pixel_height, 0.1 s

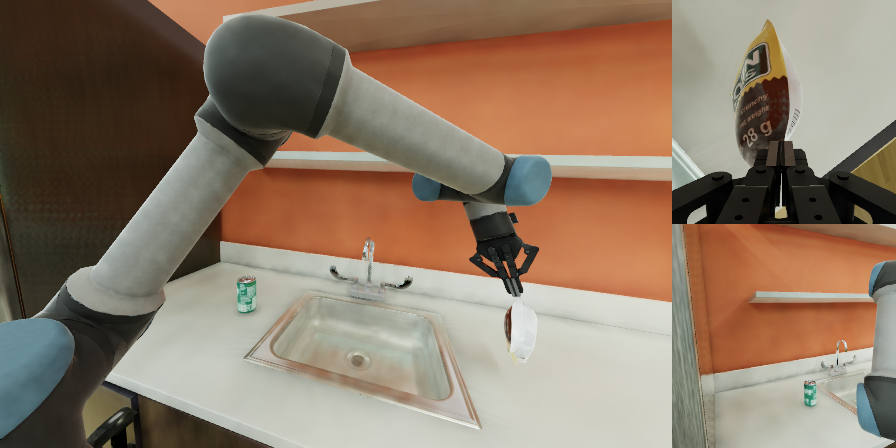R 386 182 423, 24 90 -38, 68 -43 -59, 1. Camera 394, 1 16 99, 100 -5 0

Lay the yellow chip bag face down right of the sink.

R529300186486490484499
